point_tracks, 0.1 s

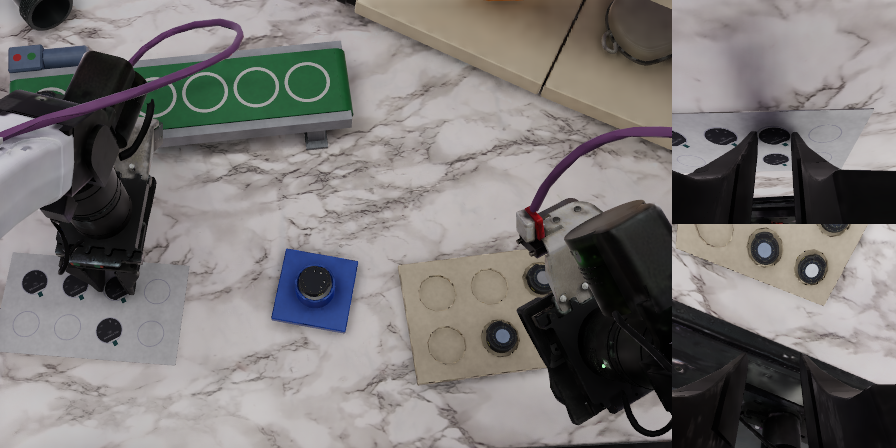R 210 126 742, -17 7 98, 87 -46 18, 43. L -222 53 874, -1 36 93, 100 9 -3, 23. Camera 853, 1 -35 -94
0: (655.5, 388.0, 0.624)
1: (550.1, 389.2, 0.736)
2: (610.4, 353.3, 0.747)
10: (85.2, 235.0, 0.762)
11: (137.8, 278.3, 0.873)
12: (95.5, 274.3, 0.875)

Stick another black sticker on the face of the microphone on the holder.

0: (655.7, 388.1, 0.624)
1: (549.9, 389.3, 0.736)
2: (610.8, 353.1, 0.747)
10: (87.6, 220.4, 0.730)
11: (136.0, 267.6, 0.841)
12: (103.0, 262.3, 0.843)
